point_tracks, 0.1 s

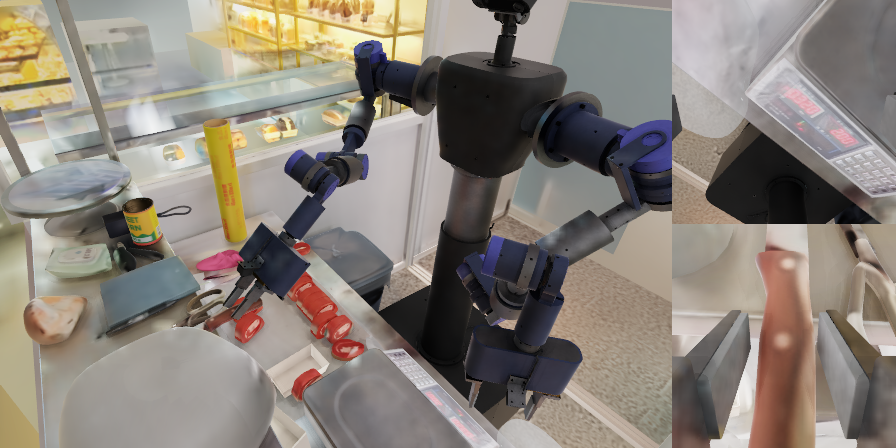R -206 169 819, -61 79 -2, -60 -46 65, 30. L 296 327 732, -2 83 55, -97 -15 18, 90. Camera 948, 0 -83 -56
0: (270.5, 260.4, 0.822)
1: (239.5, 314.8, 0.803)
2: (228.6, 300.2, 0.836)
10: (518.1, 362.5, 0.665)
11: (468.8, 398.5, 0.741)
12: (532.3, 412.3, 0.722)

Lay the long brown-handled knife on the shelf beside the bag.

0: (269.3, 262.4, 0.822)
1: (234.9, 312.3, 0.814)
2: (230.6, 306.5, 0.827)
10: (518.1, 362.4, 0.665)
11: (468.8, 398.4, 0.742)
12: (532.3, 412.3, 0.722)
